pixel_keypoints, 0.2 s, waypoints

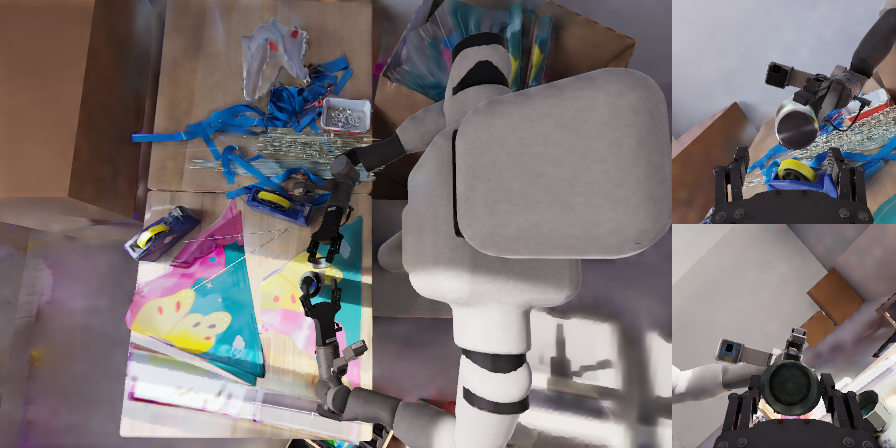R -38 83 823, -26 88 -41, -75 8 66, 54. L -38 150 817, -12 -99 3, 82 -8 57, 72. Camera 1126, 0 -17 -99

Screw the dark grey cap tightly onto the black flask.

R496488495489552511479552479 L490665501501586501469596500
